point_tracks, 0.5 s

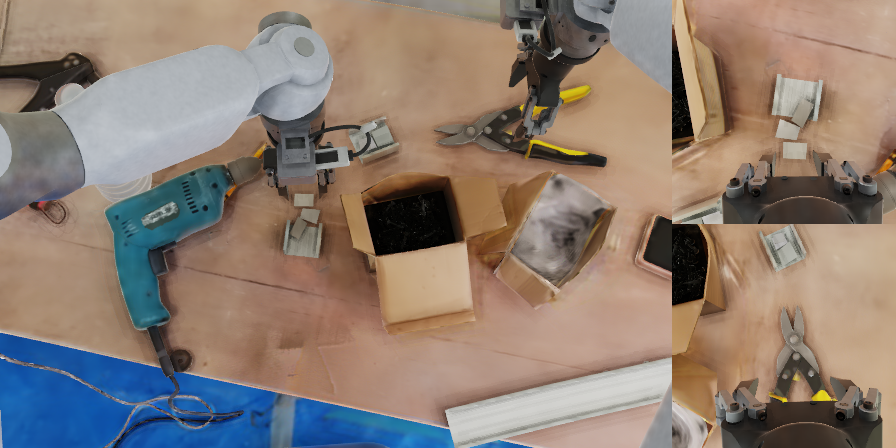R 241 -152 1014, -12 32 94, 1 -94 33, 82. L -45 -41 1048, 1 40 92, -100 6 -1, 43. Camera 992, 0 -32 -95
0: (549.1, 65.1, 0.902)
1: (516.9, 145.7, 0.998)
2: (512.0, 78.3, 1.031)
10: (298.8, 152.6, 0.939)
11: (281.4, 195.8, 1.048)
12: (326.1, 193.2, 1.049)

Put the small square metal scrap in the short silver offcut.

0: (549.0, 65.2, 0.902)
1: (516.7, 145.9, 0.997)
2: (511.9, 78.2, 1.031)
10: (298.4, 149.0, 0.930)
11: (296.1, 192.4, 1.039)
12: (310.5, 191.6, 1.040)
